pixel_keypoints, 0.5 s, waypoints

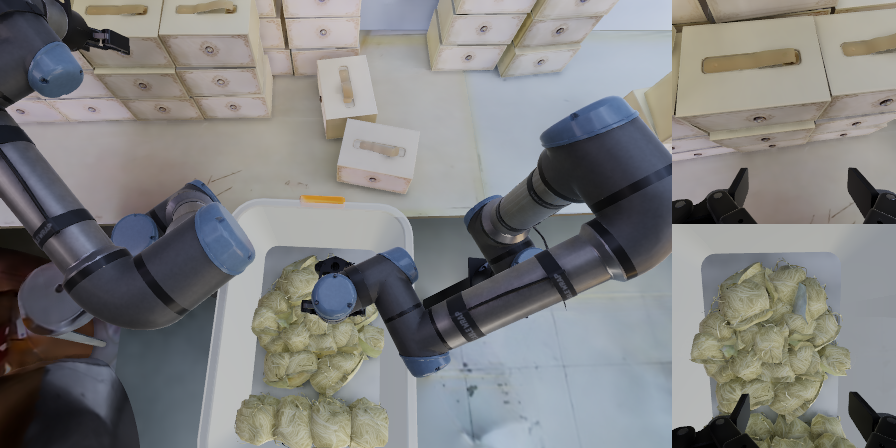R -6 215 931, 0 30 95, 100 5 -1, 88. L -499 -385 828, 5 -17 98, 99 11 -3, 87. Camera 1087, 1 -31 -95

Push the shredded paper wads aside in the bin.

R487641717481645700516646679
